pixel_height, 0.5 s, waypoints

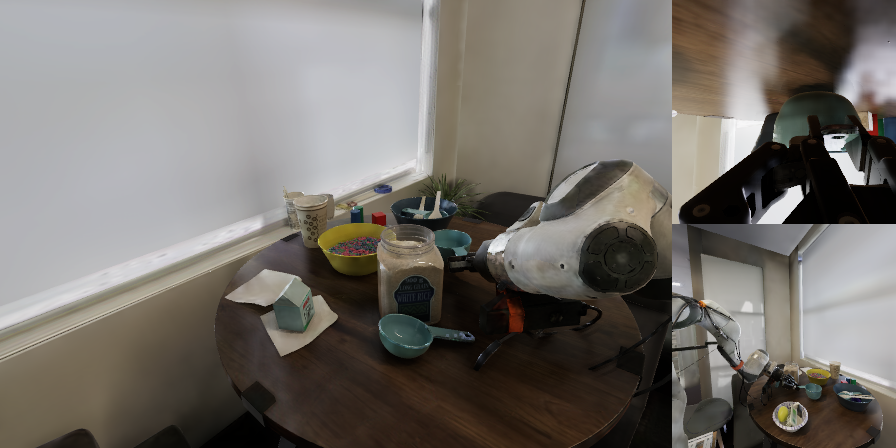R 230 341 579, -7 49 87, -100 0 -8, 23. Camera 393, -3 38 92, 100 8 0

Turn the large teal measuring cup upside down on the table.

R471230120500500499477
